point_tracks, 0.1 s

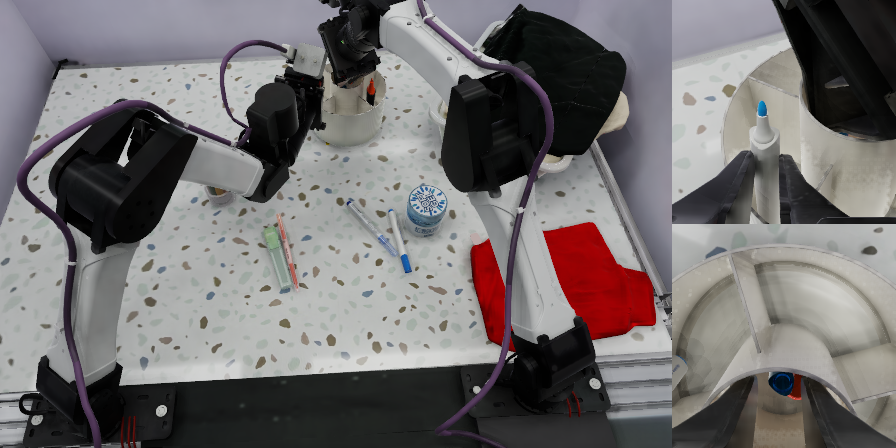R 13 -274 885, -28 -7 96, 90 -38 23, 21. L -37 -243 849, 28 -81 51, 96 27 -10, 11. Camera 718, -1 -52 -85
0: (364.7, 60.2, 0.770)
1: (333.2, 80.6, 0.880)
2: (352.9, 73.9, 0.890)
10: (293.4, 136.3, 0.787)
11: (323.4, 90.3, 0.847)
12: (307.1, 86.2, 0.850)

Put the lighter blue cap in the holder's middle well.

0: (363.8, 59.3, 0.766)
1: (331.7, 80.7, 0.877)
2: (354.3, 72.8, 0.887)
10: (293.3, 136.2, 0.788)
11: (320.5, 89.8, 0.849)
12: (309.8, 87.1, 0.851)
